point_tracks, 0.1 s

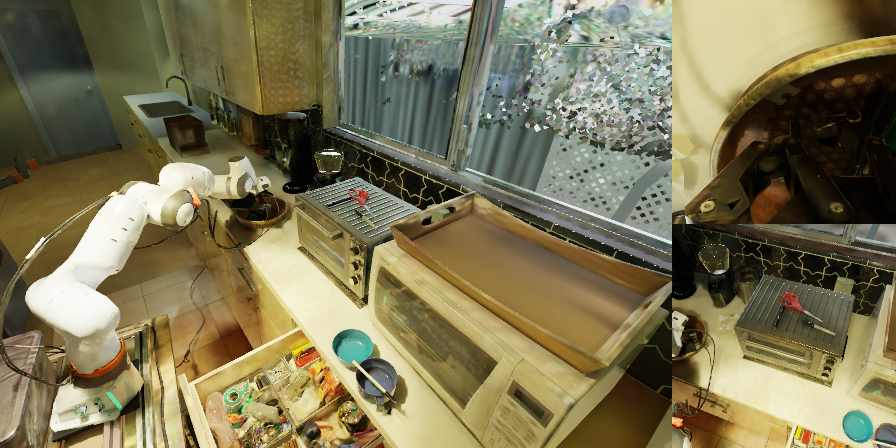R -340 -26 1566, 18 70 70, -94 -8 32, 41. Camera 822, 0 -85 -52
0: (255.9, 199.7, 1.482)
1: (270.3, 219.0, 1.556)
2: (259.1, 218.0, 1.575)

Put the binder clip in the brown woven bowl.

0: (255.8, 199.5, 1.481)
1: (270.2, 218.8, 1.554)
2: (259.1, 217.9, 1.574)
